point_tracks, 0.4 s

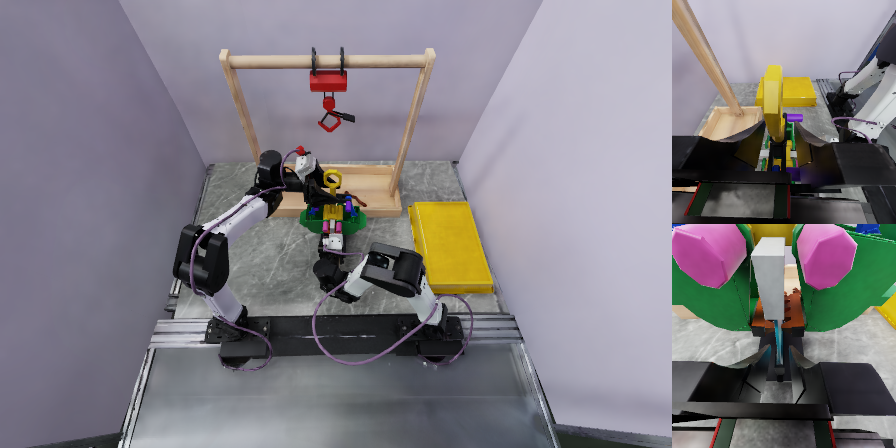R -12 63 1007, 5 -81 58, 100 4 -3, 30. L -3 -97 837, 100 4 -1, -4 85 -53, 48. Camera 968, 0 -53 -85
0: (330.5, 271.8, 0.937)
1: (325.6, 241.1, 1.008)
2: (339.6, 241.7, 1.006)
10: (294.9, 189.9, 0.838)
11: (334.4, 200.8, 0.819)
12: (335.5, 182.9, 0.855)

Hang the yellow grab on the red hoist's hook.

0: (330.5, 272.0, 0.939)
1: (325.3, 241.4, 1.009)
2: (339.3, 241.9, 1.008)
10: (294.9, 189.9, 0.838)
11: (334.5, 200.2, 0.820)
12: (335.4, 183.4, 0.854)
